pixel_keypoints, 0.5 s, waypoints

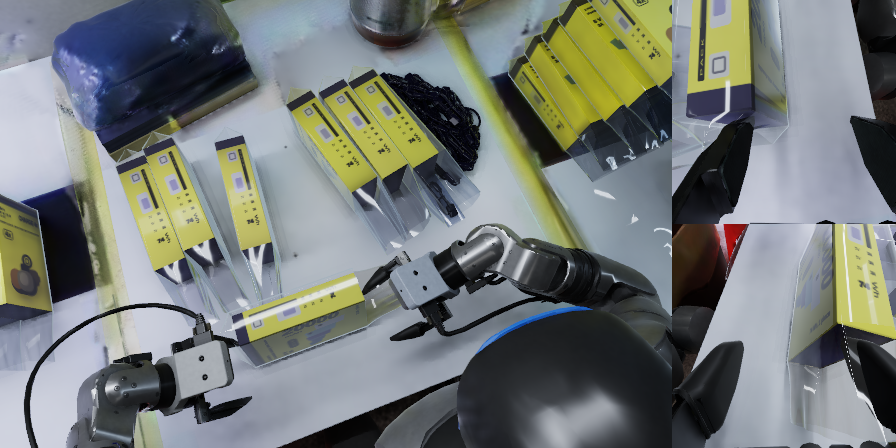R 61 119 664, -74 55 39, -48 -83 27, 66. L -126 191 640, 66 8 75, 27 90 -33, 65. Camera 762, 0 -31 -95

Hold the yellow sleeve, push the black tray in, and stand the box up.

R624581498567691498534611497 L324758497418787493405681494
